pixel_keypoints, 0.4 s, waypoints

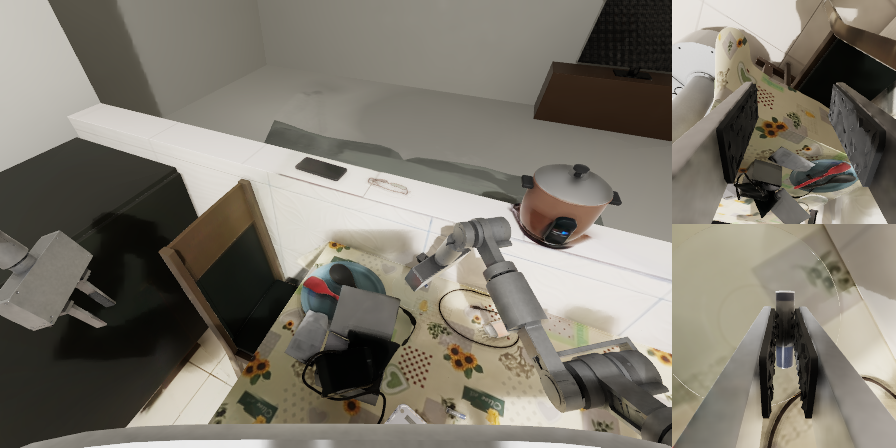R 263 170 966, -4 46 88, 84 -46 28, 9. L -505 191 692, 30 67 68, -12 -68 73, 42. Base. Camera 850, -1 -73 -68

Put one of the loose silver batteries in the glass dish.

R598567522583589521588585518 L219586500275611503261653497 B500500500
